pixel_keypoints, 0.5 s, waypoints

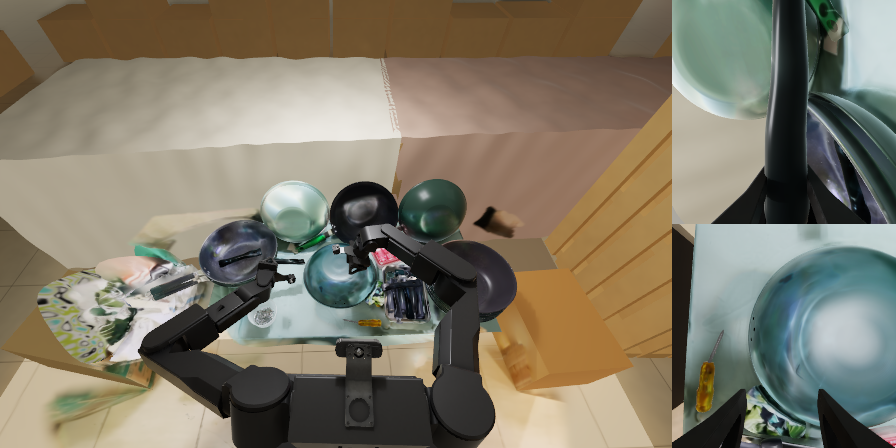R 54 160 1133, -35 66 66, -12 -73 67, 47. L -253 144 1175, -2 -47 88, -20 87 46, 20. Camera 1171, -1 -64 -77

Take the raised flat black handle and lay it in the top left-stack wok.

R556547531553588536547562539 L390540551396534549395527562
